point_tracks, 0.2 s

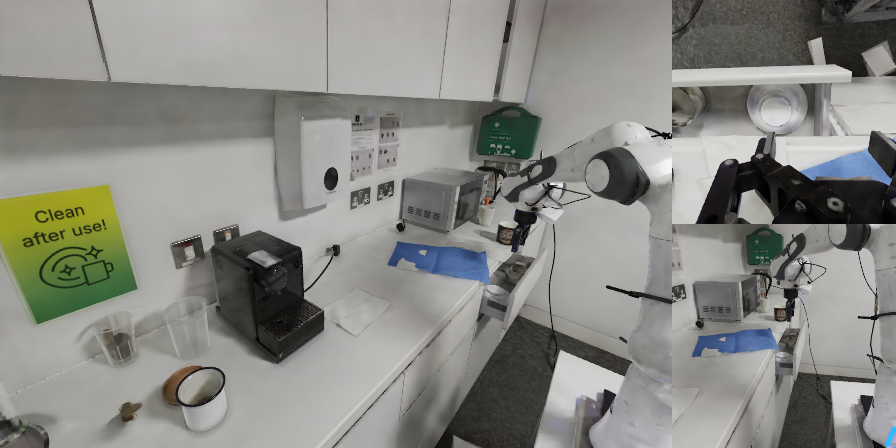R 708 97 1169, 1 93 37, -70 27 -66, 88. Camera 602, 0 -93 -36
0: (524.6, 220.2, 1.125)
1: (521.7, 244.6, 1.205)
2: (513.3, 253.5, 1.134)

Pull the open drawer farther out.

0: (525.7, 218.3, 1.139)
1: (522.4, 242.8, 1.218)
2: (514.6, 251.2, 1.146)
